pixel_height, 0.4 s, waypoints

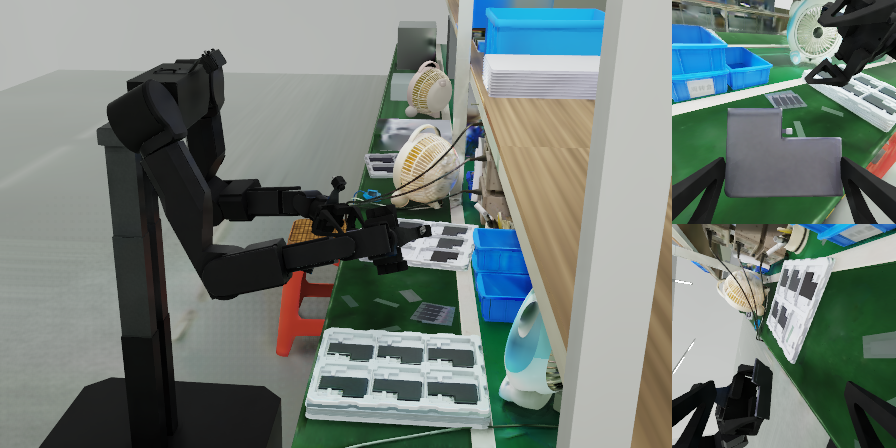R 128 646 1669, 29 32 90, 20 90 -38, 99. L 41 686 1824, 66 21 -72, -70 -17 -69, 87. Camera 805, 0 34 94, 100 0 0

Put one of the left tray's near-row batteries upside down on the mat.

R402229173531487519500 L367223144479512475487
